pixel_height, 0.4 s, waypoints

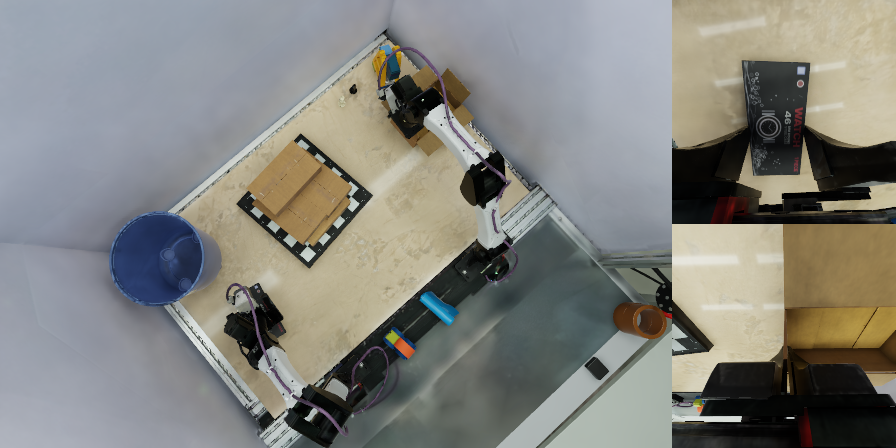R 226 1265 421, -11 99 12, 77 0 64, 2. L -236 1330 -143, -25 87 43, 85 -2 52, 81. Camera 1353, 0 99 11, 100 0 0

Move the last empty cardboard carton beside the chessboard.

R407134088500500500498 L262317031496501497490
